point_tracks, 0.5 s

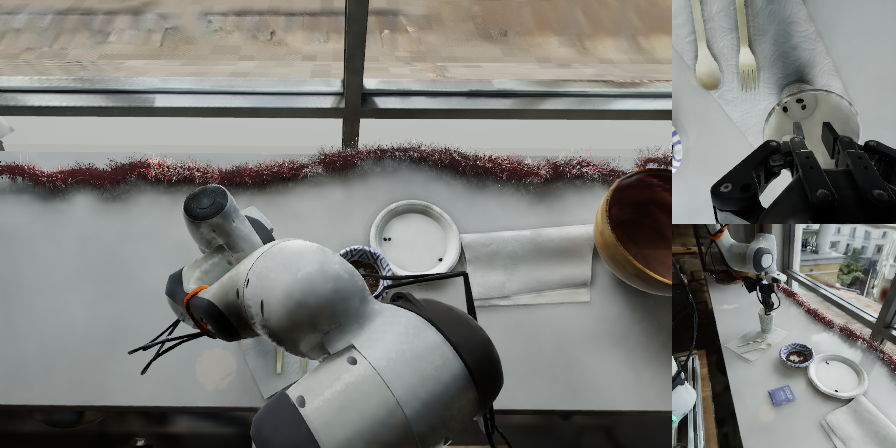R -201 122 991, -1 45 89, -100 -4 1, 26. Camera 1039, 0 -46 -89
0: (232.7, 258.8, 0.884)
1: (253.9, 280.5, 0.991)
2: (232.5, 279.6, 0.991)

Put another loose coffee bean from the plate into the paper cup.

0: (283.7, 236.4, 0.836)
1: (300.4, 260.5, 0.944)
2: (278.1, 262.7, 0.941)
